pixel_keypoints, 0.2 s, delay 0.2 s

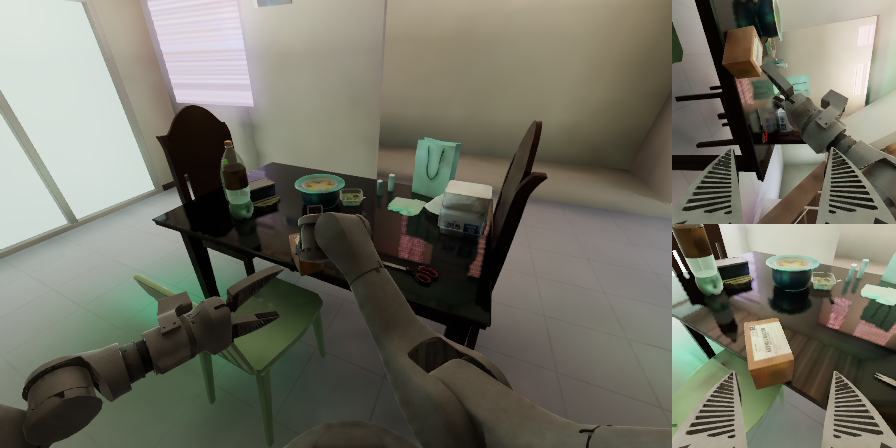R -57 80 834, -7 17 98, 99 -8 8, 119. L -131 151 589, 69 -23 68, 15 -88 -45, 119. Base. Camera 639, -2 -86 -52

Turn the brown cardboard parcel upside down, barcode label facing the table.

R482533500 L386642500 B513484521
